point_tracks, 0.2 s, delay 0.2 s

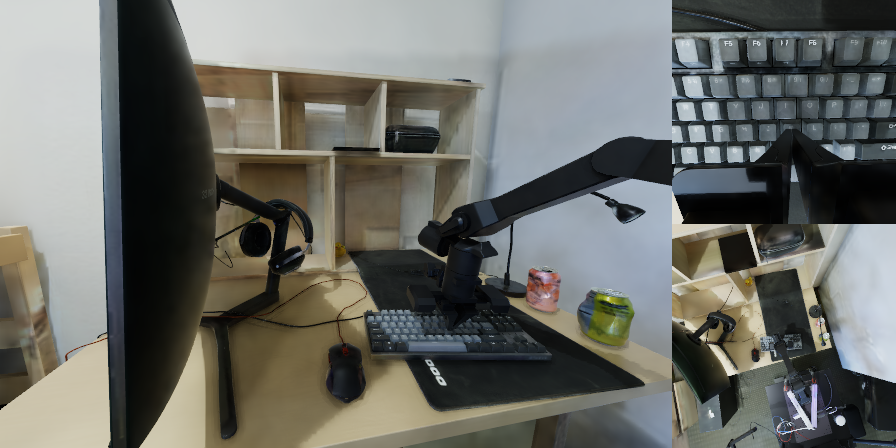R 250 223 462, 0 94 33, 100 0 -2, 0. Camera 343, 0 -99 -16
0: (460.1, 278.6, 0.422)
1: (445.0, 325.3, 0.462)
2: (454.2, 325.4, 0.462)

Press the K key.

0: (460.1, 282.0, 0.424)
1: (445.1, 328.4, 0.463)
2: (454.2, 328.5, 0.463)
